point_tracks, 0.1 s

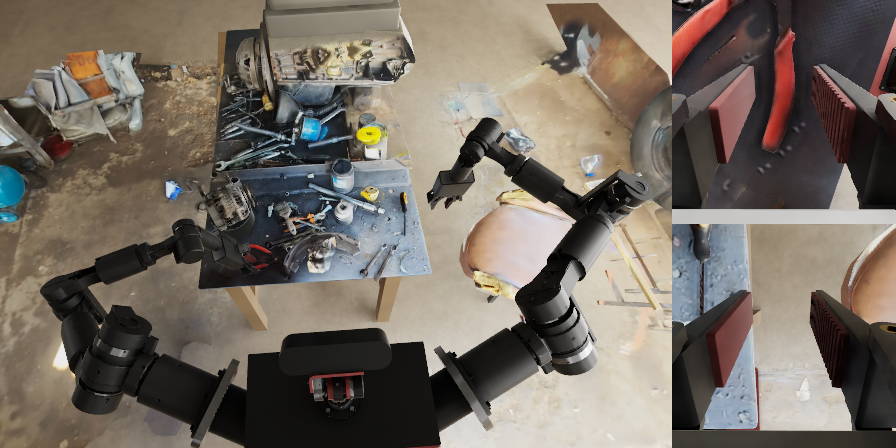R 340 -63 1345, 2 31 95, 100 -8 0, 39. L -270 139 1369, 34 36 87, 36 80 -47, 38. Camera 1271, -2 -50 -87
0: (448.5, 190.4, 1.231)
1: (430.8, 205.4, 1.345)
2: (448.7, 204.0, 1.345)
10: (235.2, 255.1, 1.265)
11: (257.4, 273.2, 1.355)
12: (252.7, 258.4, 1.383)

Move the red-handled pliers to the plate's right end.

0: (448.6, 190.4, 1.231)
1: (430.6, 205.3, 1.345)
2: (449.0, 203.9, 1.346)
10: (235.7, 256.3, 1.270)
11: (256.3, 269.2, 1.369)
12: (254.7, 264.1, 1.379)
